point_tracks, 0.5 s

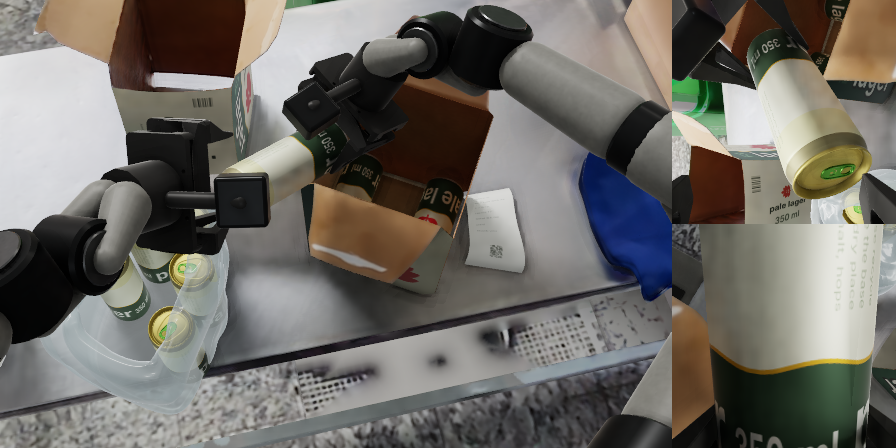R -16 -87 930, -49 57 66, -64 -75 18, 56. L -107 -46 783, 49 -22 84, 3 97 23, 72. Camera 1100, 0 -44 -90
0: (377.4, 71.8, 0.852)
1: (343.3, 171.3, 0.924)
2: (300.1, 121.7, 0.937)
10: (134.5, 199.9, 0.682)
11: (226.1, 222.6, 0.794)
12: (219.6, 126.3, 0.773)

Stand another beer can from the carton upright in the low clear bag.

0: (377.0, 66.7, 0.844)
1: (336.9, 162.0, 0.917)
2: (301.6, 120.7, 0.928)
10: (134.1, 199.1, 0.679)
11: (227.1, 220.8, 0.791)
12: (219.4, 123.2, 0.768)
